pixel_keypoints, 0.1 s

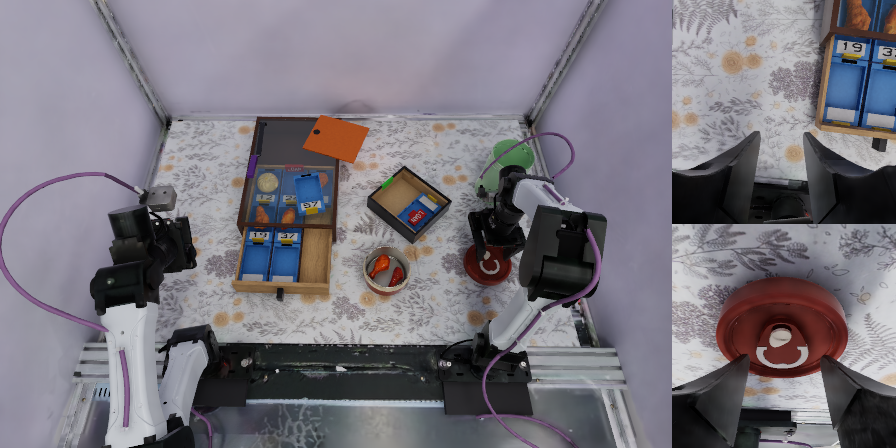R 388 77 1010, 2 48 88, 100 -7 2, 64. L -316 55 834, -3 -27 96, 100 -8 1, 39. Camera 966, -2 -49 -87

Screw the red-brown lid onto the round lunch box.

R669519509635555507671552506 L325573500360538500334542500
